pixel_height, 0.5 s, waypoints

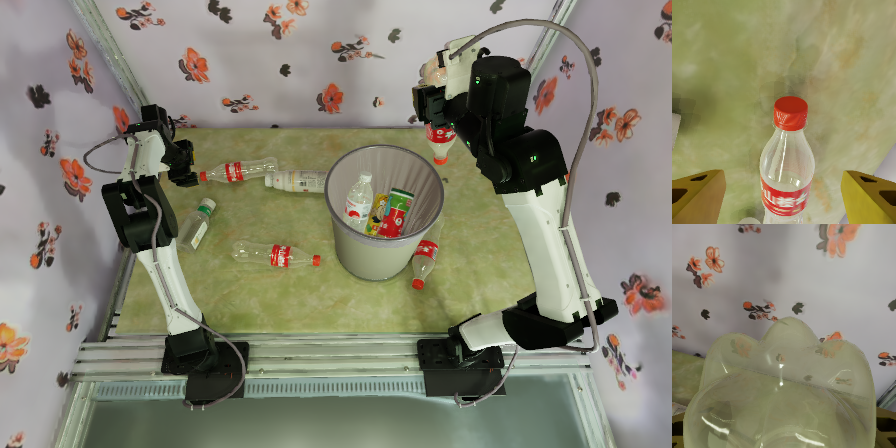R 183 430 537, -16 26 95, 96 -17 21, 55. L -410 838 681, 10 93 36, -20 -33 92, 61. Camera 942, 0 86 51, 100 0 0

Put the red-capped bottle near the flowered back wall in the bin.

R410118448485507525494 L199174065499503500501
